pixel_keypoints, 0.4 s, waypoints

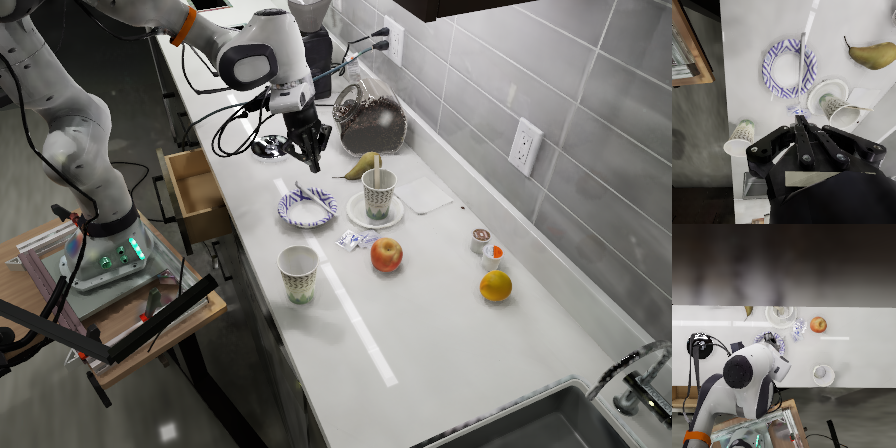R -49 -131 1145, 22 80 56, 78 -48 39, 4. Camera 876, 0 -73 -68

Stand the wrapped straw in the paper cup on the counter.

R471407570477463586491447588
